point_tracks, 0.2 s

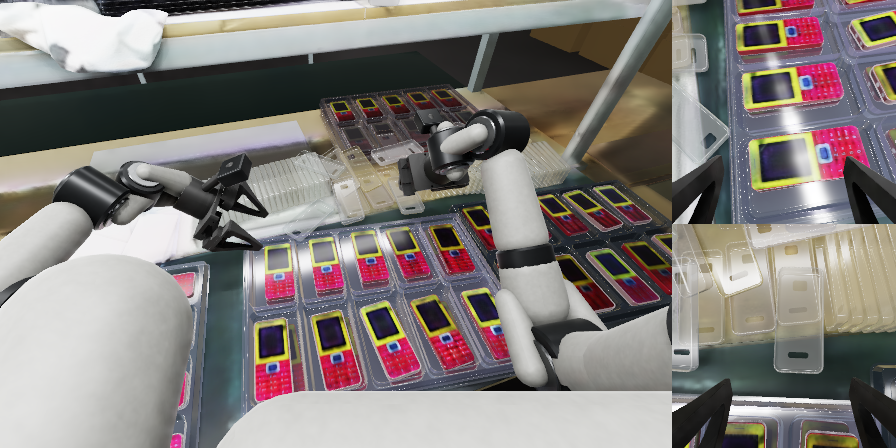R 167 -84 663, -13 13 98, 98 -16 15, 74. L -135 8 575, 77 43 47, 2 72 -69, 75. Base. Camera 535, 0 -70 -72
0: (447.4, 163.2, 0.546)
1: (397.4, 185.3, 0.656)
2: (441.5, 178.8, 0.671)
10: (190.9, 195.8, 0.518)
11: (254.3, 249.7, 0.542)
12: (262.0, 209.6, 0.608)
base: (0.000, 0.000, 0.000)

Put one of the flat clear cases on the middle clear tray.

0: (447.5, 163.2, 0.546)
1: (397.3, 185.3, 0.656)
2: (441.6, 178.8, 0.671)
10: (190.8, 195.8, 0.518)
11: (254.2, 249.6, 0.543)
12: (261.9, 209.5, 0.608)
base: (0.009, 0.004, -0.005)
